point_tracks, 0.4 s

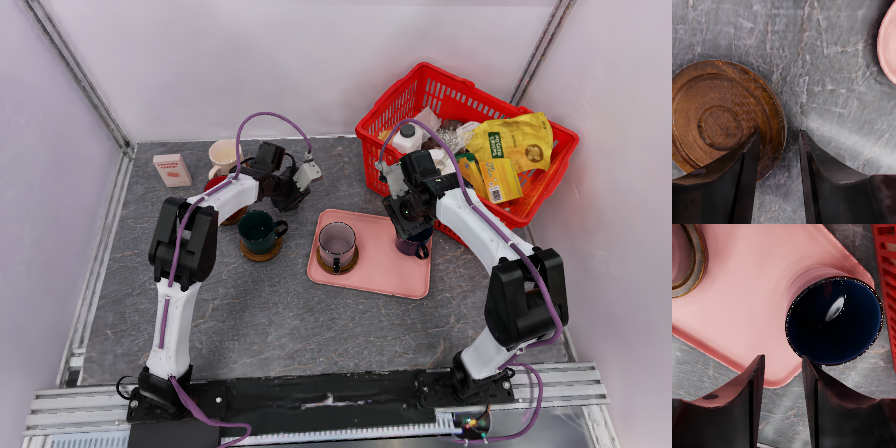R 162 16 968, -19 18 97, 87 -43 25, 30. L -118 -65 1135, 46 6 88, 46 83 -30, 29. Camera 967, 1 -51 -86
0: (425.4, 221.2, 0.852)
1: (396.2, 235.5, 0.962)
2: (413.8, 226.2, 0.974)
10: (266.3, 195.2, 1.029)
11: (297.0, 207.9, 1.127)
12: (289.2, 193.2, 1.142)

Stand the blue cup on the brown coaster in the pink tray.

0: (428.6, 221.2, 0.853)
1: (396.6, 234.2, 0.961)
2: (413.5, 224.1, 0.975)
10: (266.4, 195.7, 1.030)
11: (297.1, 208.4, 1.129)
12: (289.2, 193.7, 1.144)
